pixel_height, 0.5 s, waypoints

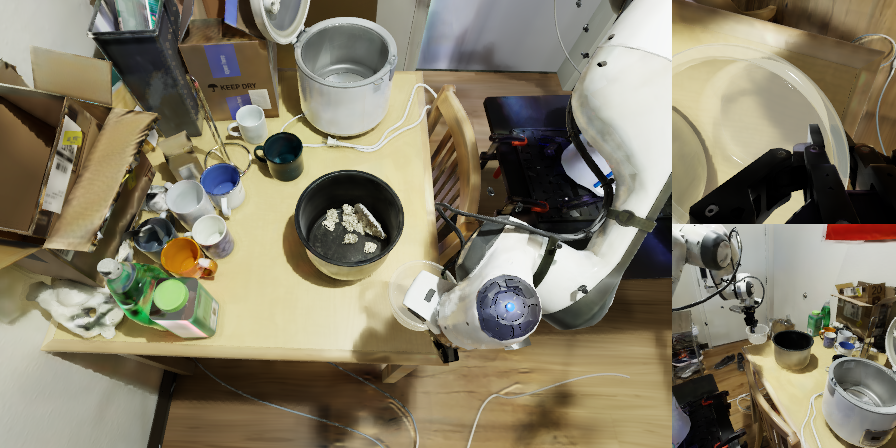R 180 757 164, -2 99 15, 18 15 -97, 10. Camera 887, 0 89 45, 100 0 0

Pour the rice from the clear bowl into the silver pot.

R421340045499499500499
